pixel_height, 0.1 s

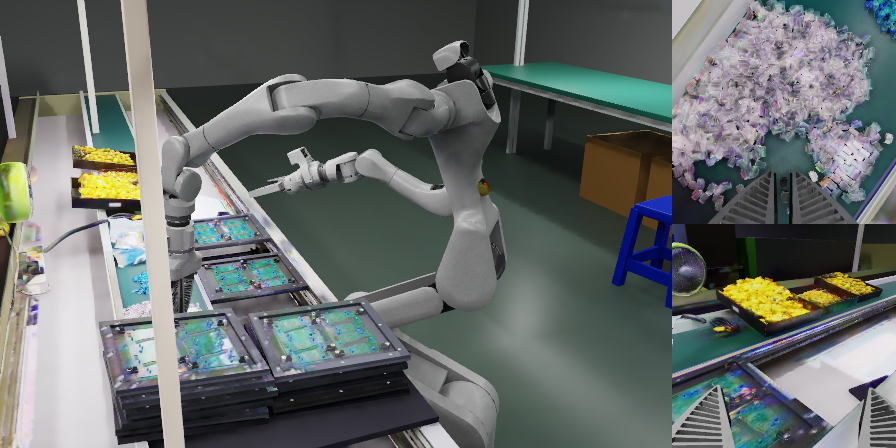R -246 698 2251, -86 33 38, 40 -2 92, 118. L -373 781 1516, -8 99 6, 57 0 82, 11. Base. Camera 806, 0 34 94, 100 0 0

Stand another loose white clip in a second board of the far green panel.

R261189108500500500500 L179316020500500500501 B500500500
